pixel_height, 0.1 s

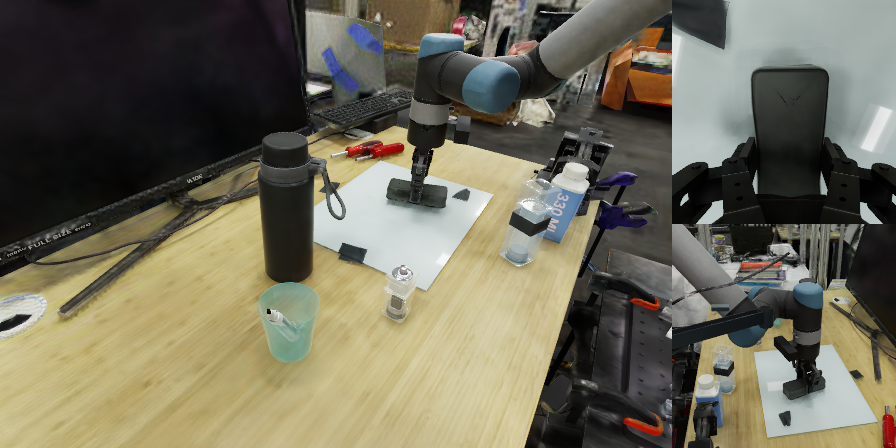R 191 410 757, 0 100 0, -28 0 -96, 45. Camera 450, 2 56 83, 100 -4 0

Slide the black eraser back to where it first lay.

R429199035500500500480
